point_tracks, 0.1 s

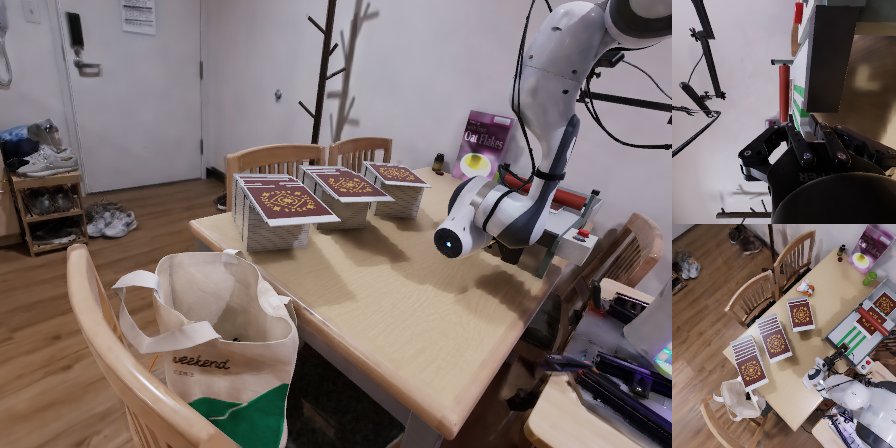R 479 -27 973, 71 -20 67, -15 89 42, 31. Camera 439, 15 -89 -42
0: (492.1, 222.9, 0.893)
1: (513.7, 205.7, 0.963)
2: (507.1, 222.7, 0.984)

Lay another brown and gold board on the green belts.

0: (490.2, 219.5, 0.869)
1: (512.5, 202.1, 0.939)
2: (505.7, 219.5, 0.961)
